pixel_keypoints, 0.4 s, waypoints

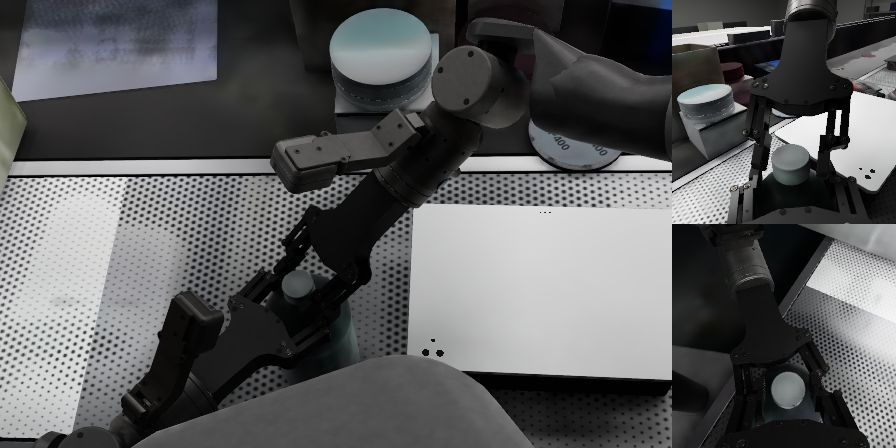R -36 58 858, -63 67 38, -48 -73 50, 42. L -29 69 884, 71 -59 38, 70 58 -42, 58. Camera 948, -9 -52 -85

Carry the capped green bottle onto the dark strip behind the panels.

R545463500475619505453564496 L379725502484625513458591494
